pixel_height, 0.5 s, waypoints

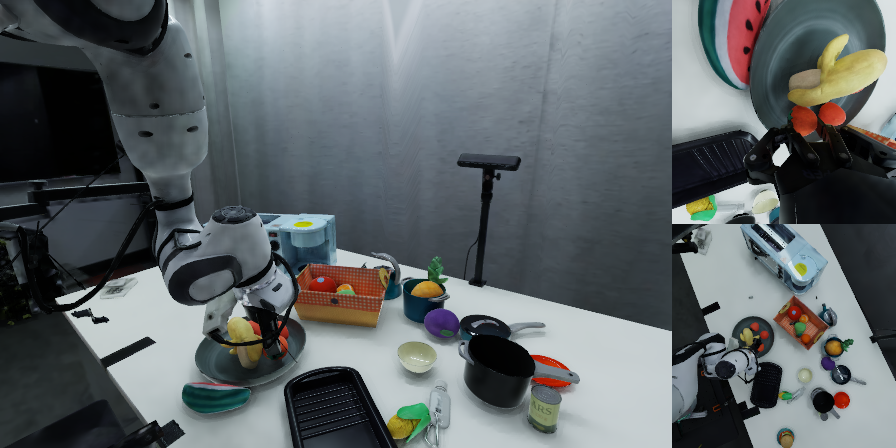R -154 447 635, 6 95 30, -21 -29 94, 44. Camera 499, -1 27 96, 100 5 0

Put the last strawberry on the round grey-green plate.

R278347043500500500460
